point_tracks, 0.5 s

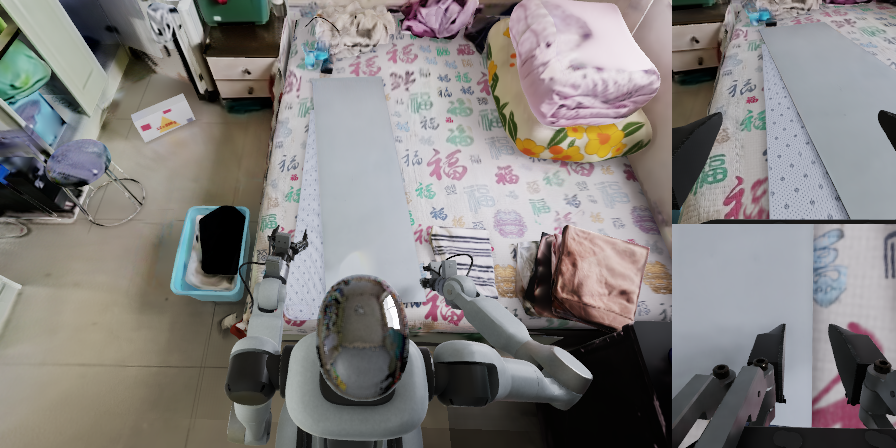R 348 222 1470, -14 5 99, 99 -1 14, 30. L -155 11 1340, 16 -70 70, 99 15 -9, 98. Camera 1620, -1 -49 -87
0: (437.0, 283.7, 1.352)
1: (418.4, 280.7, 1.467)
2: (430.5, 280.3, 1.474)
10: (284.0, 252.3, 1.256)
11: (308.9, 229.6, 1.335)
12: (276.7, 224.7, 1.345)

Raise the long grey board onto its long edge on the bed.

0: (436.9, 284.4, 1.358)
1: (418.7, 281.2, 1.473)
2: (430.4, 280.9, 1.480)
